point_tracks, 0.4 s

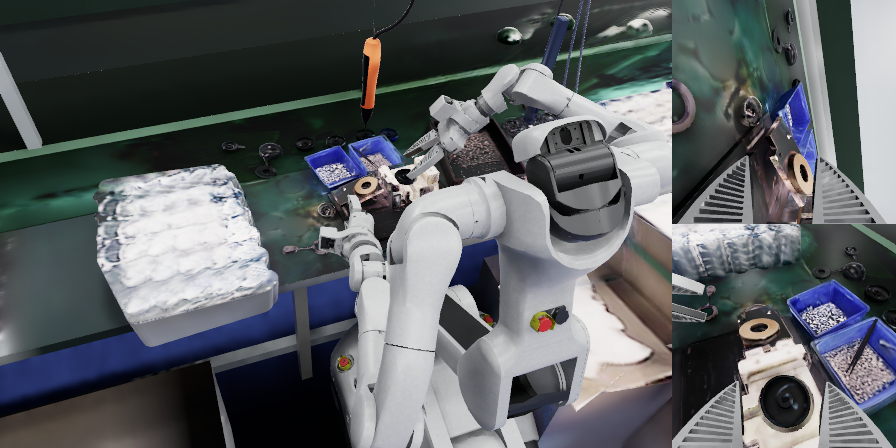R 207 -166 1511, -67 53 52, 0 -70 71, 81. L 38 -34 1425, -9 -42 90, 10 -91 -41, 65. Camera 1081, 0 -71 -71
0: (444.6, 137.6, 1.448)
1: (412.7, 175.7, 1.475)
2: (409.3, 153.0, 1.547)
10: (356.2, 230.8, 1.316)
11: (352.2, 196.0, 1.408)
12: (348.6, 225.7, 1.442)

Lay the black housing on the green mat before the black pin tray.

0: (441.7, 138.7, 1.452)
1: (410.0, 176.7, 1.479)
2: (406.7, 153.9, 1.550)
10: (355.5, 230.8, 1.307)
11: (351.6, 195.3, 1.398)
12: (348.1, 225.6, 1.433)
